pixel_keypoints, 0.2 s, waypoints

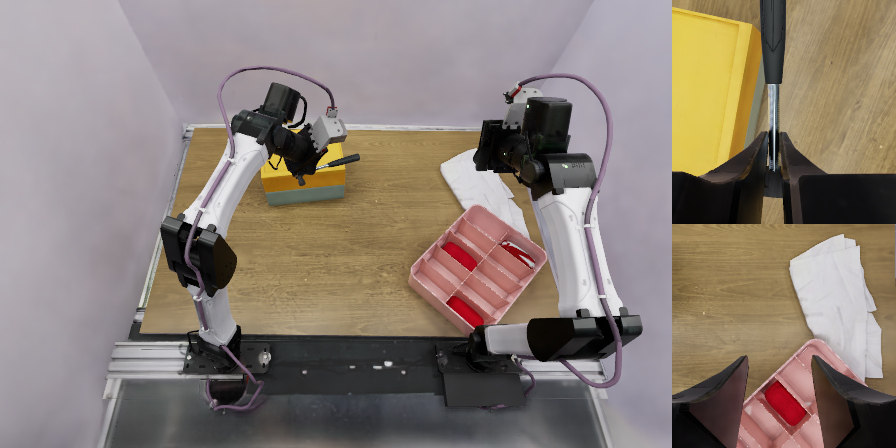R 333 -150 800, -3 -42 91, 100 -3 2, 50. L -56 -136 893, 57 11 81, 34 87 -35, 8. Camera 961, 1 -49 -87

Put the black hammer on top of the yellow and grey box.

R679421500636398500669396500 L429364501468384501464375498
